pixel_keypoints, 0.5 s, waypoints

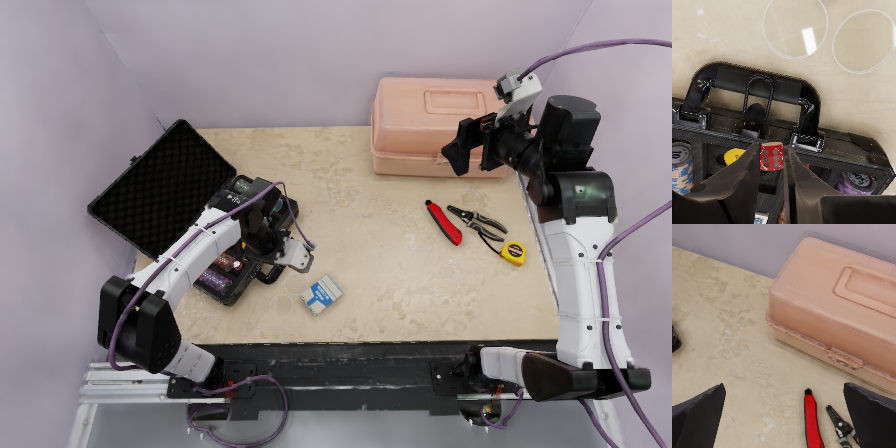R 247 -157 683, -40 -56 72, 90 -38 20, 90. L -162 79 881, 26 47 84, -33 87 -38, 17. Camera 925, -1 -47 -88

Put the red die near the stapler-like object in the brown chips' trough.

R679419500 L387524500406565502411555495
